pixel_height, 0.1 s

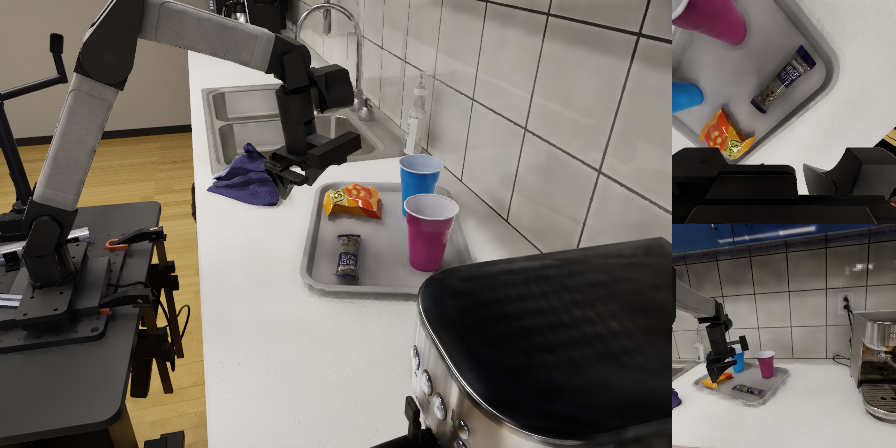R -75 408 839, 12 99 5, -73 13 -68, 59. Camera 524, 0 50 86, 100 0 0

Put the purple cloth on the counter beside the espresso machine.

R284173129501458488499
